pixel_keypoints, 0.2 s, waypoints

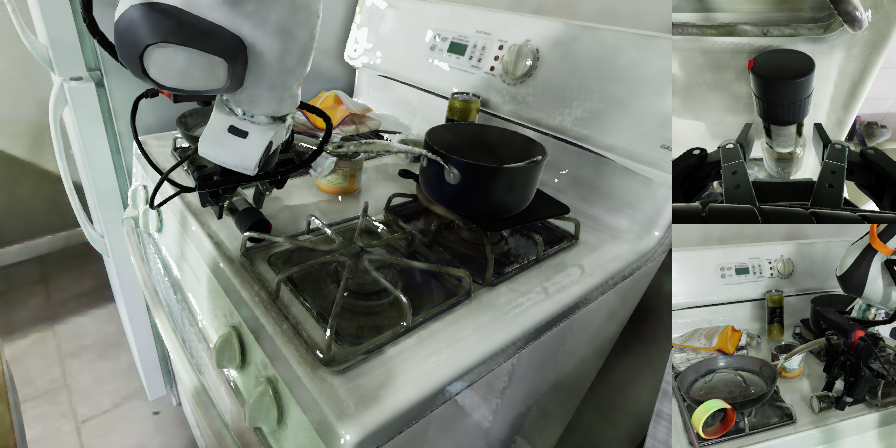R -144 -25 622, -29 57 77, -83 25 -50, 59. Camera 342, 5 -84 -53

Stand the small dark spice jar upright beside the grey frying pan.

R423409473429473484381490485
